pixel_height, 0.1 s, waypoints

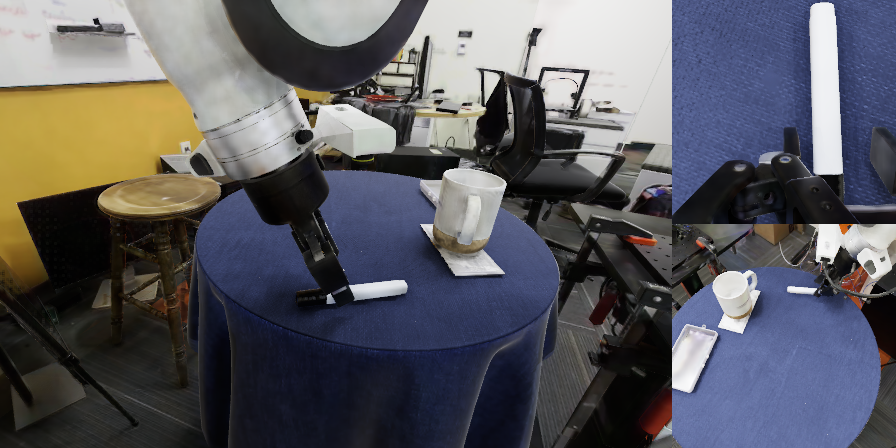R 14 239 319, 41 90 11, 24 0 -97, 46. Camera 269, 2 45 89, 100 -5 0

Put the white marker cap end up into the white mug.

R335292016500500501499
